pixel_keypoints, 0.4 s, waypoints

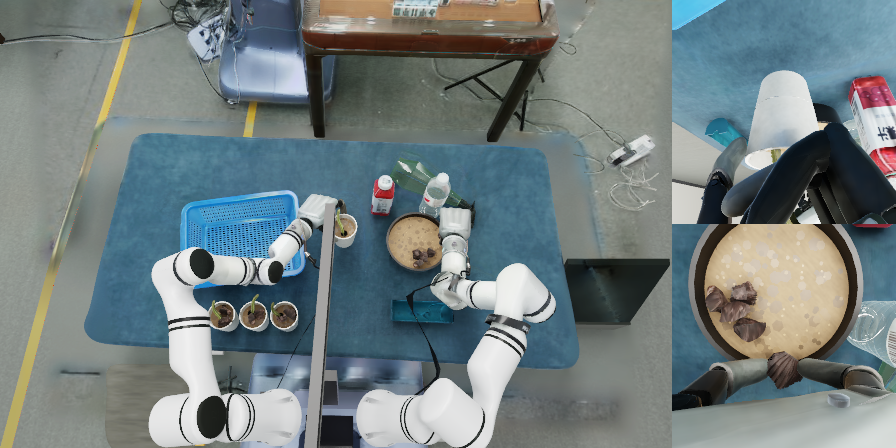R 305 29 1291, -11 36 93, 10 -93 37, 22, tips -5 99 116, -19 115 146, -21 81 87, -36 80 73, -52 81 66. L 6 7 1249, 62 44 65, 28 -90 35, 70, tips 5 79 136, 16 140 148, 23 71 93, 31 80 72, 46 87 62. Camera 1314, -2 -38 -93

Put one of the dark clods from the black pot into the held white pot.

R621491484605517490607508483l500500500 L474474499506488496499519503t500500500i500500500
